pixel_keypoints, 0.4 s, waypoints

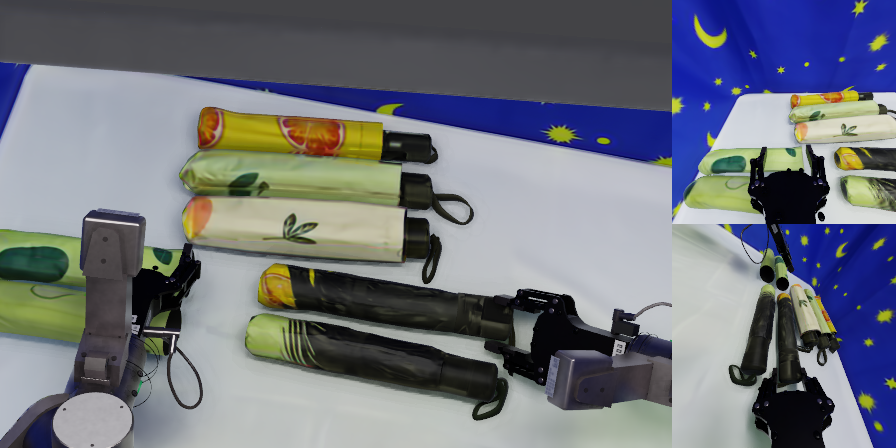R 172 103 974, -75 -19 63, 17 -98 -10, 41. L -188 28 942, 4 -58 81, 99 12 4, 70. Camera 969, 0 -39 -92

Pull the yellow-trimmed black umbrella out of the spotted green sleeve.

R775692473656696476671587474 L376636507438526506349509506
